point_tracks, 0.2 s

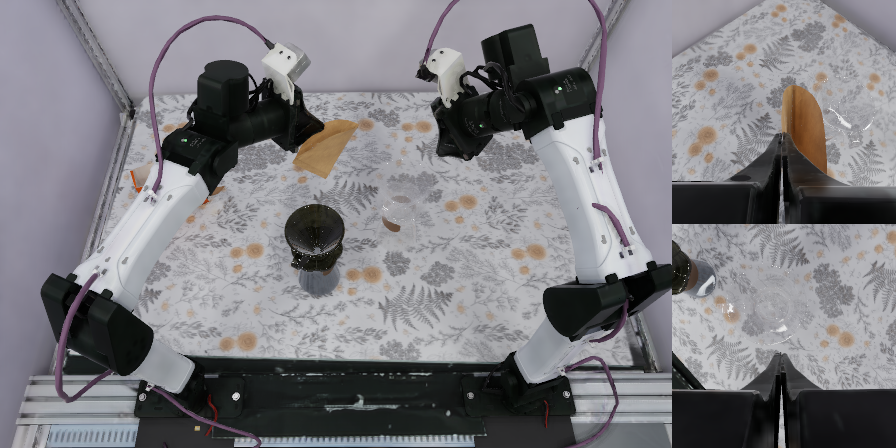R 173 -126 786, -51 1 86, 63 -68 38, 1. L -31 -168 800, 76 -37 54, 64 58 -51, 0. Camera 953, -2 -49 -87
0: (501.5, 133.6, 0.683)
1: (438.9, 150.3, 0.782)
2: (445.8, 142.5, 0.790)
10: (255.9, 142.5, 0.735)
11: (321.1, 125.2, 0.795)
12: (313.7, 119.6, 0.805)

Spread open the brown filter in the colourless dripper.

0: (501.6, 133.4, 0.682)
1: (439.0, 150.1, 0.782)
2: (445.8, 142.4, 0.789)
10: (274.5, 136.4, 0.721)
11: (338.2, 114.0, 0.778)
12: (330.0, 108.5, 0.788)
